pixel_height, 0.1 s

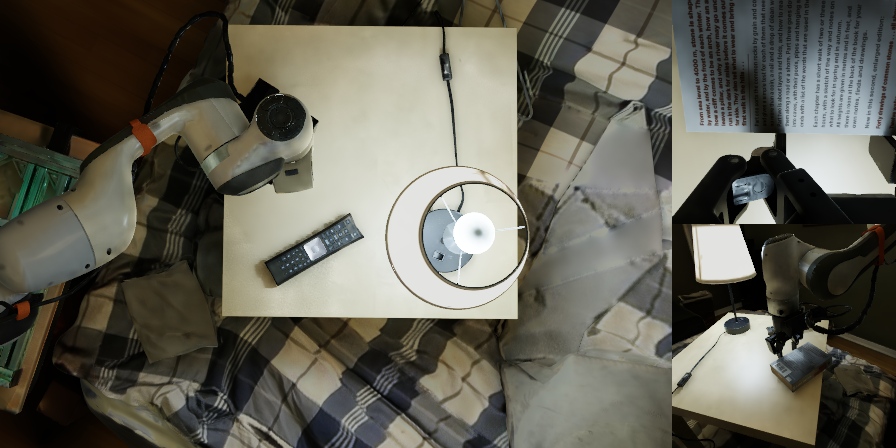R -77 1446 206, -2 100 -1, 59 2 80, 60. Camera 1895, 0 100 6, 100 0 0

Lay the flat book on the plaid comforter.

R269144451502497498501
